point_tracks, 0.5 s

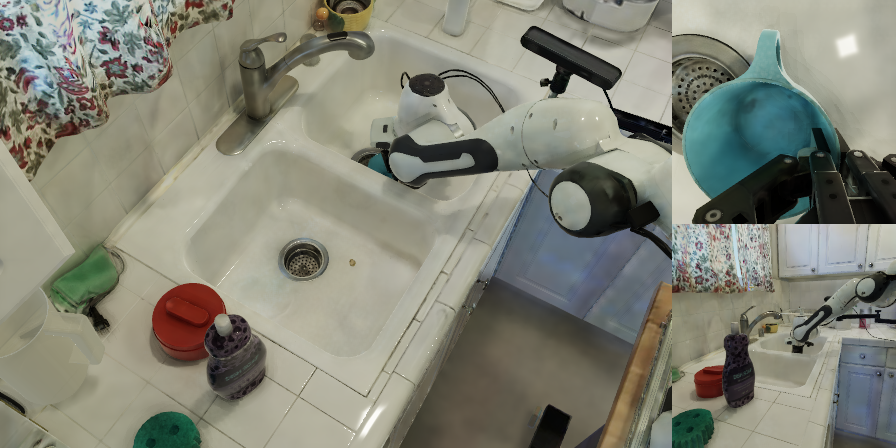R 148 -90 1465, -6 51 86, 63 69 -36, 8. Camera 1007, 0 -55 -83
0: (407.0, 155.2, 1.362)
1: (394.8, 181.8, 1.470)
2: (402.7, 189.8, 1.460)

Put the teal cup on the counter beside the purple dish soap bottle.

0: (407.0, 151.1, 1.360)
1: (396.0, 178.9, 1.467)
2: (401.6, 184.6, 1.460)
